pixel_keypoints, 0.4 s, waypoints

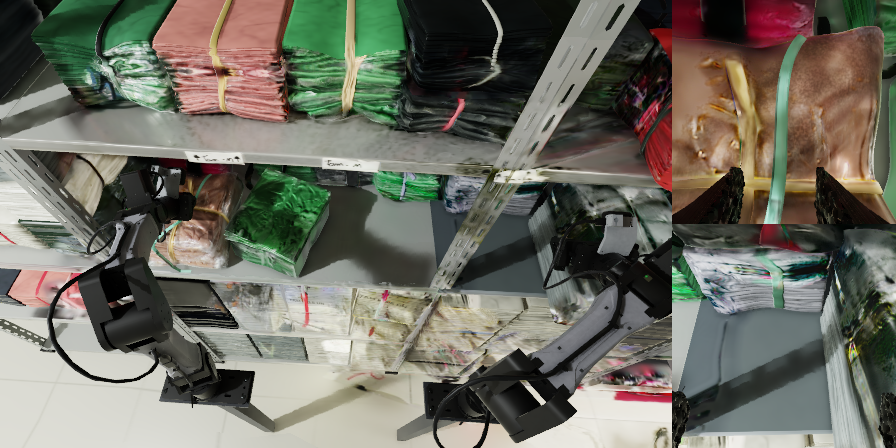R 497 42 753, 6 -37 93, 100 8 -3, 94. L -400 -64 983, 10 -25 96, 99 8 -8, 38. Camera 954, 1 -56 -83

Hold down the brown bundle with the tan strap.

L327473498361458497341455497
